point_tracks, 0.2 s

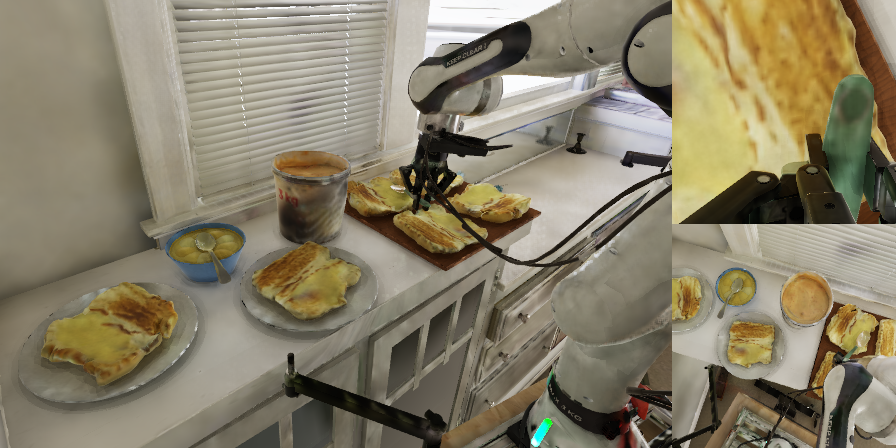R 199 -45 997, -12 92 38, -98 -4 -22, 21. Camera 543, 2 -86 -50
0: (431.8, 154.3, 0.952)
1: (429.3, 205.1, 1.001)
2: (412.8, 204.2, 0.992)

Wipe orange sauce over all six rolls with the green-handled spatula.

0: (421.9, 159.7, 0.937)
1: (414.3, 210.8, 0.984)
2: (406.2, 210.1, 0.979)
